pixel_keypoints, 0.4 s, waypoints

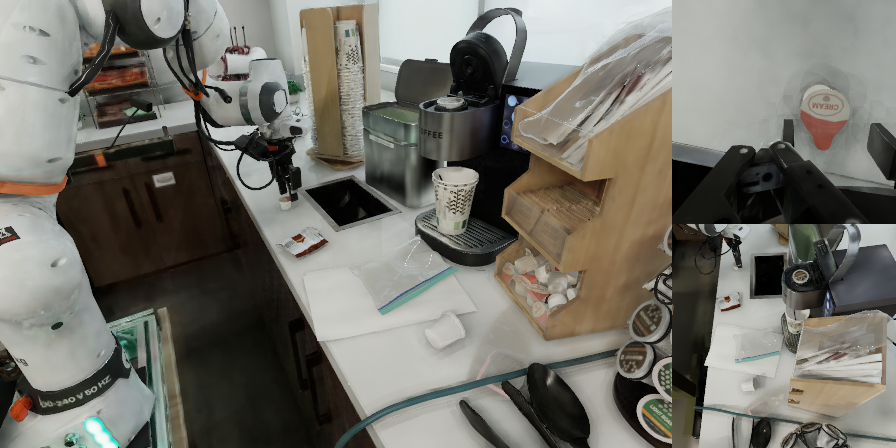R -129 -81 1079, 11 86 51, -56 -36 74, 54. Camera 486, -9 -86 -49

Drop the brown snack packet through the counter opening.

R447399344468481337445461367
